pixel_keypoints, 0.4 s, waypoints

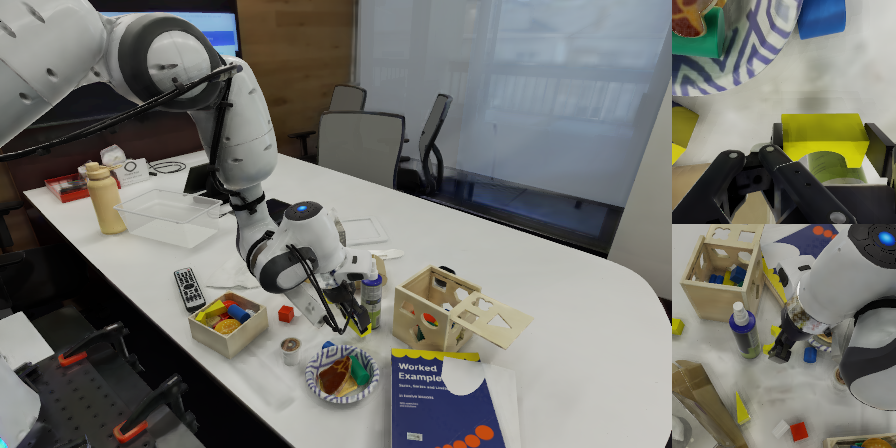R 44 230 924, 30 76 58, -56 -36 75, 61. Camera 669, -1 -90 -44

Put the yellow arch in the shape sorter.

R499558447521621467510607437
